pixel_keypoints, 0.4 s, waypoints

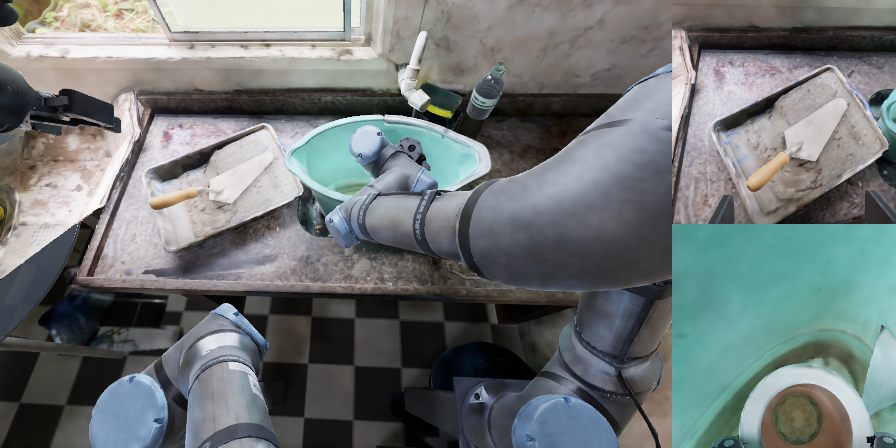R 183 -96 907, 39 21 90, 49 78 -40, 63. L -353 -139 456, 6 -4 100, 100 -1 -6, 87. Camera 743, -3 -44 -90

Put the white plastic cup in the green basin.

R553430502554434503573468500
